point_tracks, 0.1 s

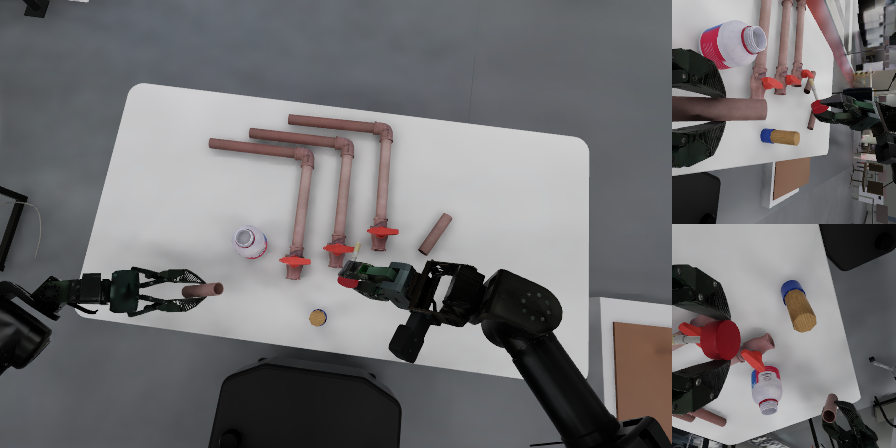R 23 112 835, -72 -1 70, -54 -62 -57, 42. L -279 138 840, 91 5 42, 4 98 -21, 25. Camera 964, 0 -21 -98
0: (395.0, 285.3, 0.752)
1: (355.2, 286.5, 0.853)
2: (339.2, 270.2, 0.818)
10: (136.9, 291.5, 0.790)
11: (200.9, 301.6, 0.836)
12: (201.6, 279.5, 0.845)

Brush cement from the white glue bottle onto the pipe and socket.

0: (406.3, 290.8, 0.763)
1: (363.3, 285.7, 0.857)
2: (357.6, 281.6, 0.846)
10: (136.9, 291.6, 0.790)
11: (201.1, 295.4, 0.838)
12: (201.4, 285.6, 0.842)
